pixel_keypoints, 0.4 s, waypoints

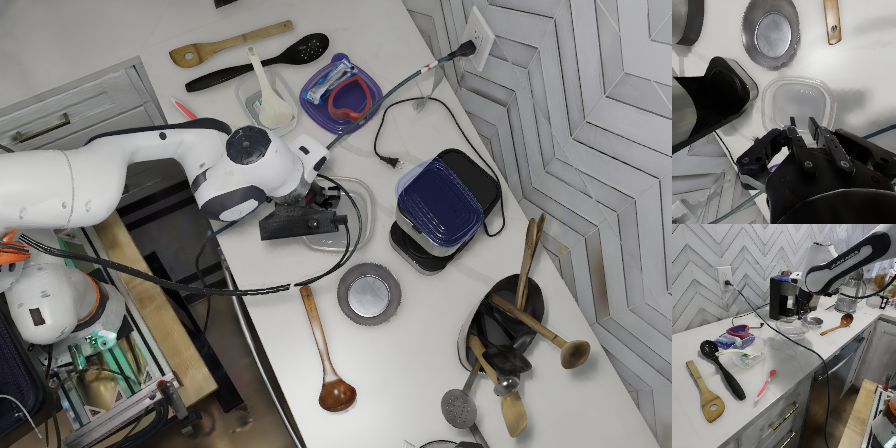R -30 -28 1317, 31 28 91, -95 11 29, 26. Camera 1366, 0 -30 -95

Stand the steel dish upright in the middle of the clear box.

R465594518504604509488609512
